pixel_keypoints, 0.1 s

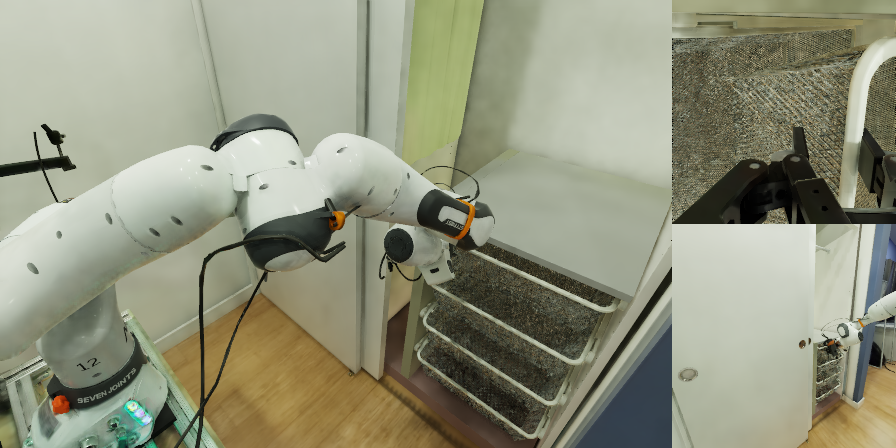R 330 66 971, 60 7 79, 34 -92 -18, 34. Camera 511, -2 -83 -56

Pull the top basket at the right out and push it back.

R602529468615545471624514469
